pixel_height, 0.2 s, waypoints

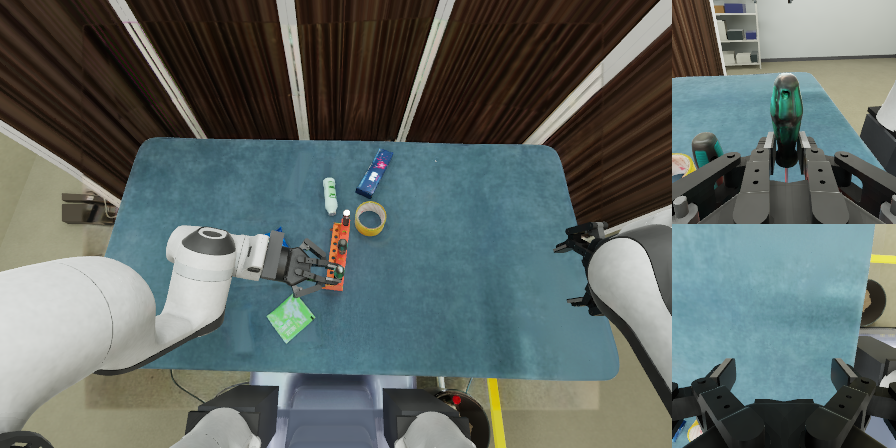R 420 549 102, 0 100 0, 1 0 -100, 85. L -8 669 127, 94 31 -13, -13 -1 -99, 20. Camera 848, 0 94 34, 100 0 0

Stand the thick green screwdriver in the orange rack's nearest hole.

R567275300 L333274158501500498481
